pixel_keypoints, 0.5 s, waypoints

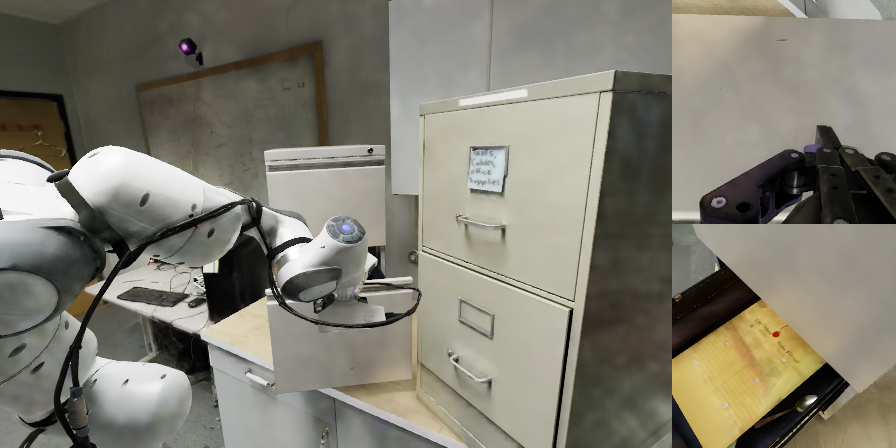R 9 236 848, -2 66 75, -99 6 -8, 0. Camera 698, -5 -97 -23

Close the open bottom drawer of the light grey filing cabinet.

R507603501509639502504640503
